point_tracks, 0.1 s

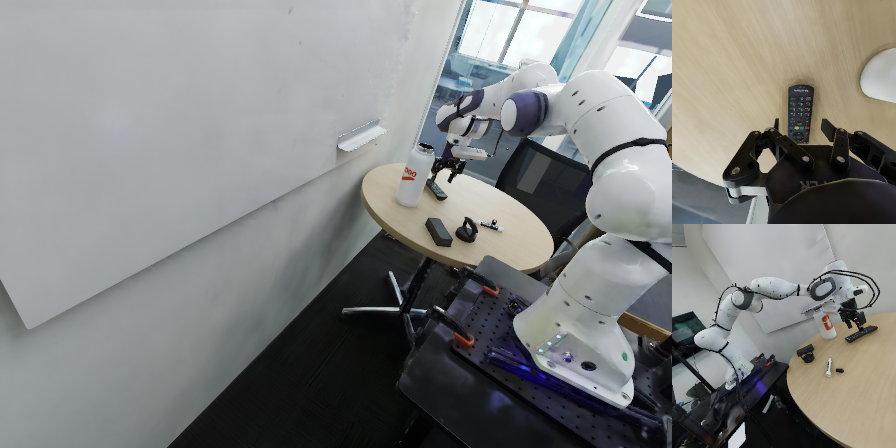R 432 -176 1347, -19 81 56, -96 -4 -27, 74. Camera 581, 19 -81 -55
0: (452.2, 154.2, 1.280)
1: (450.9, 182.1, 1.359)
2: (430.9, 180.4, 1.334)

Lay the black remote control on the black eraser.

0: (451.0, 156.0, 1.284)
1: (449.8, 183.7, 1.364)
2: (429.8, 182.1, 1.338)
